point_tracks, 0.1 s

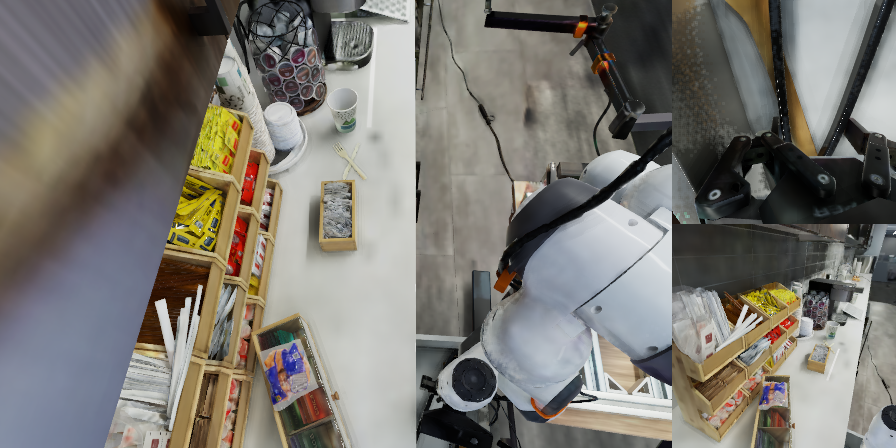R 269 410 958, 12 45 88, -95 -21 24, 74. Camera 932, -12 -45 -88
0: (454.7, 389.8, 0.852)
1: (467.7, 400.3, 0.946)
2: (428.2, 387.9, 0.969)

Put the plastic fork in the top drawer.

0: (455.7, 388.8, 0.832)
1: (468.8, 399.9, 0.927)
2: (428.3, 387.1, 0.949)
